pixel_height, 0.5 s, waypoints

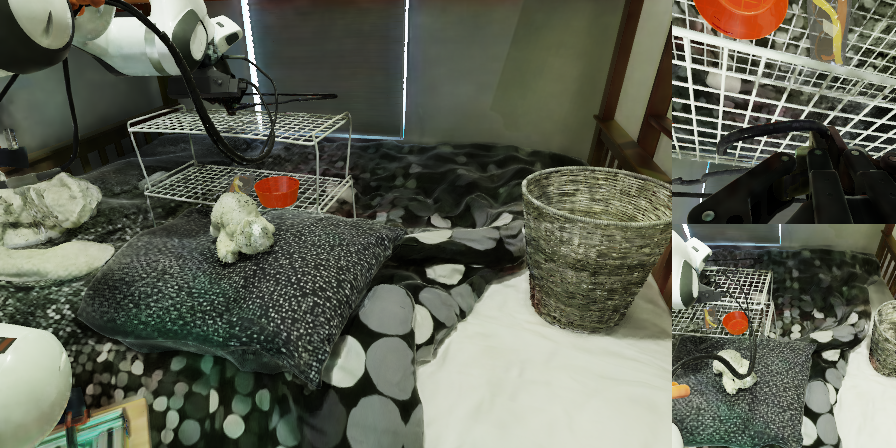R -262 234 1040, 8 81 58, -99 1 13, 7. Camera 617, -2 47 88, 100 5 0

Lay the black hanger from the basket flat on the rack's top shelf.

R224117362500495500493
